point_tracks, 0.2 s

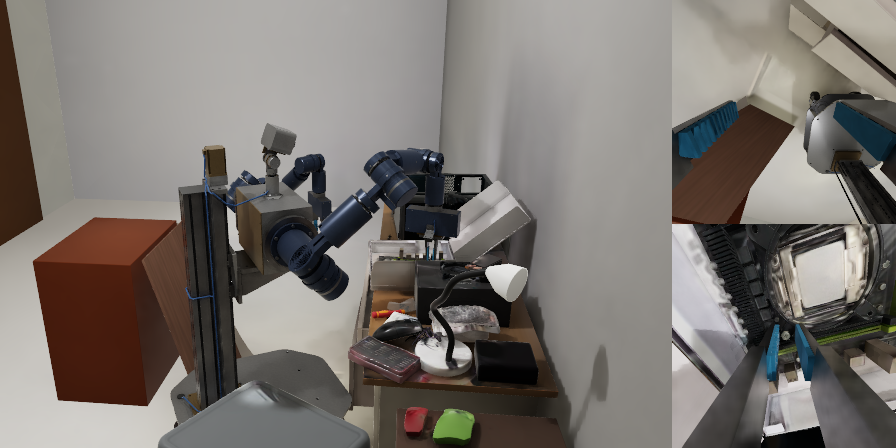R 295 106 1938, 0 94 34, -92 -13 36, 16. L -67 34 2600, 1 94 35, 39 32 -87, 92. Base. Camera 817, 0 -94 -34
0: (432.9, 221.7, 1.898)
1: (436.4, 258.9, 1.932)
2: (425.2, 257.1, 1.944)
10: (319.4, 205.0, 2.558)
11: (325.0, 236.7, 2.551)
12: (315.2, 227.9, 2.648)
base: (0.000, 0.000, 0.000)

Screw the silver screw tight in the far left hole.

0: (433.5, 219.3, 1.894)
1: (437.0, 256.7, 1.928)
2: (425.7, 255.0, 1.941)
10: (319.4, 205.0, 2.558)
11: (324.9, 236.7, 2.552)
12: (315.2, 227.8, 2.648)
